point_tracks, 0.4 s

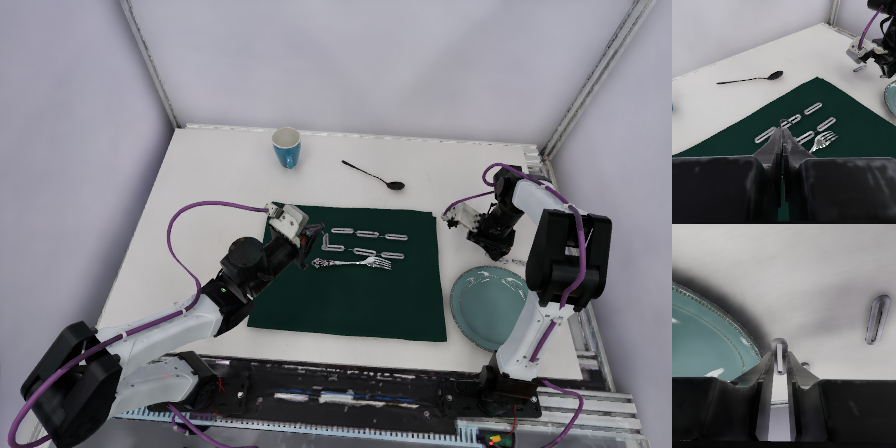R 394 75 1018, -9 56 83, 37 -75 55, 12. L -39 10 840, 65 -62 44, 76 55 -34, 1. Camera 930, 1 -55 -84
0: (515.3, 227.7, 0.919)
1: (492.5, 259.2, 1.009)
2: (494.6, 249.0, 1.026)
10: (275.5, 267.5, 0.787)
11: (320.7, 231.4, 0.837)
12: (313.1, 225.8, 0.844)

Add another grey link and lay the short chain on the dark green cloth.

0: (512.1, 224.0, 0.826)
1: (471.1, 244.4, 0.925)
2: (474.5, 235.8, 0.937)
10: (275.5, 267.4, 0.787)
11: (320.5, 231.3, 0.837)
12: (313.3, 226.0, 0.844)
